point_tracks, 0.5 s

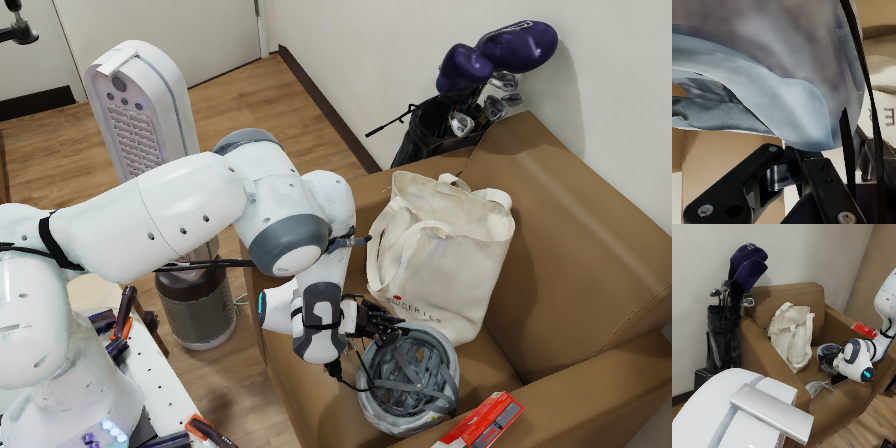R 147 231 1353, 86 19 47, -30 -57 77, 27. Camera 1050, 0 -68 -73
0: (356.6, 320.9, 1.296)
1: (405.7, 334.5, 1.335)
2: (397.8, 320.0, 1.371)

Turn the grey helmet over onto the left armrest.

0: (341.5, 305.5, 1.230)
1: (391.5, 315.4, 1.279)
2: (388.0, 309.0, 1.294)
